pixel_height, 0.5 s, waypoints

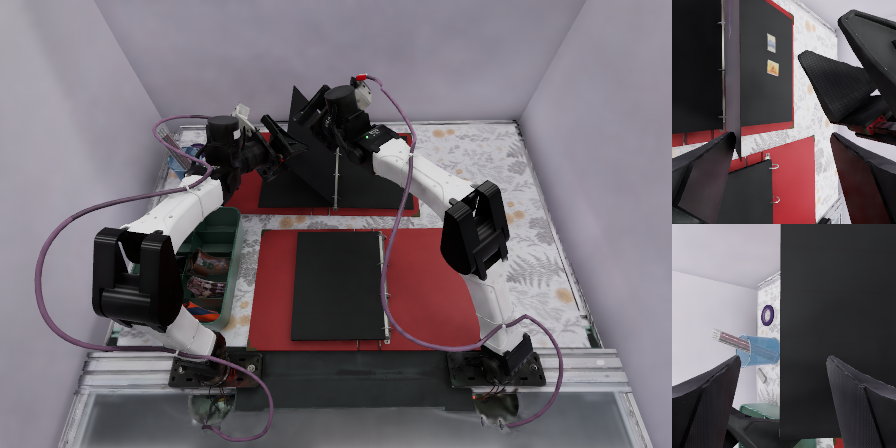R -79 606 646, -43 36 83, 62 78 -2, 68. L -115 634 572, 55 40 73, 60 -80 -1, 80. Camera 852, -2 86 52, 100 2 0

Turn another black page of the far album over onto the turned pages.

R345129225492500491507 L279168166481523523501
